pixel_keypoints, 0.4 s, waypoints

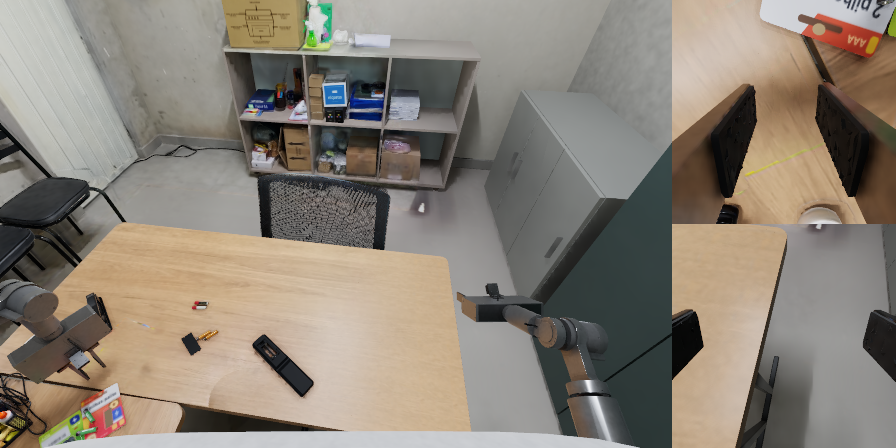R 414 213 941, -2 0 100, 100 -1 2, 94. L -637 379 838, 3 76 65, -60 53 -60, 33. Base. Camera 901, 0 -74 -68

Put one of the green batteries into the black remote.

R661624500620608500659607500 L213722457238782428258758424 B500500500
